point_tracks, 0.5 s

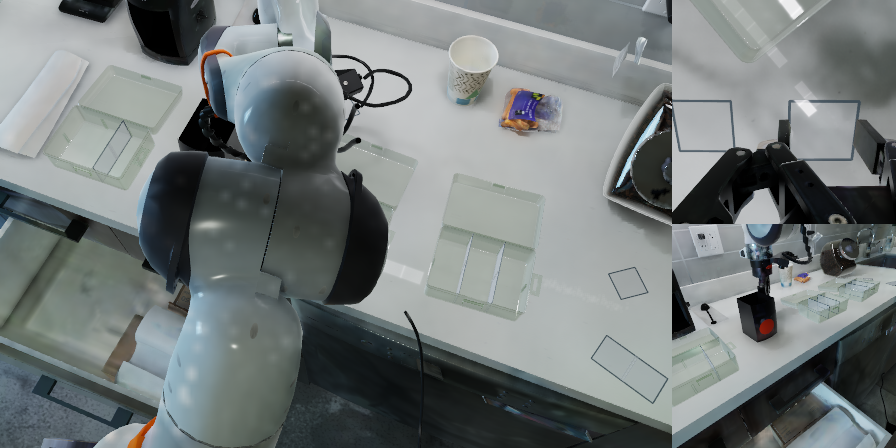R -67 -191 1135, 1 44 90, -88 43 -19, 48. Camera 962, 0 -45 -89
0: (295.0, 79.0, 1.027)
1: (316.0, 113.8, 1.142)
2: (283.3, 128.2, 1.129)

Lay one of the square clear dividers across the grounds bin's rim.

0: (244.4, 28.2, 0.879)
1: (262.3, 79.7, 0.989)
2: (247.1, 86.7, 0.982)
